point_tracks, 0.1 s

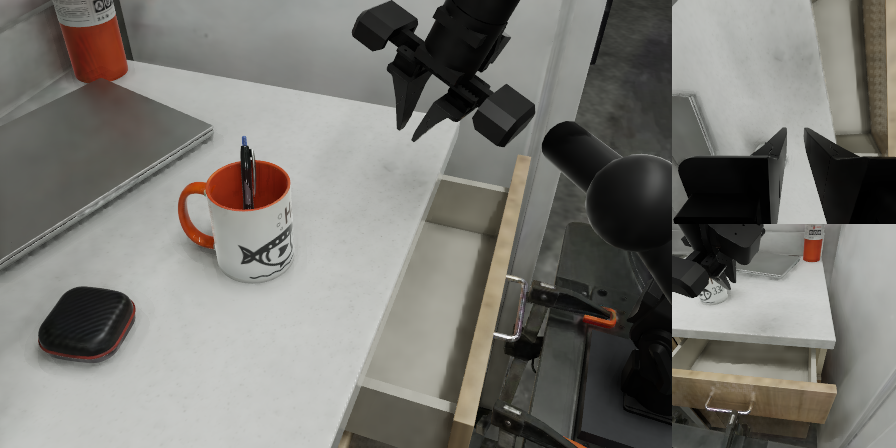R 79 -102 650, -32 62 71, 74 63 -22, 16. Camera 644, 0 -76 -65
0: (465.7, 29.0, 0.565)
1: (398.4, 116.2, 0.654)
2: (424.8, 136.7, 0.646)

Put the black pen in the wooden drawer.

0: (408.8, 5.8, 0.544)
1: (339.0, 98.0, 0.629)
2: (375.8, 115.5, 0.633)
